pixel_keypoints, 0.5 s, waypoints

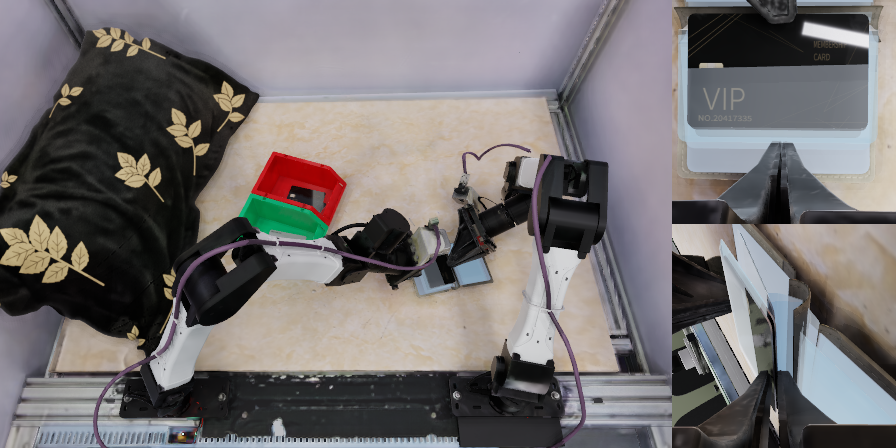R 244 74 1013, -82 45 36, 53 33 78, 5. L 172 99 1006, 80 12 59, 23 84 -49, 0. Camera 953, -4 -49 -87

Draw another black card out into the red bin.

R668516500613551503616555498 L537567502580582504577569505
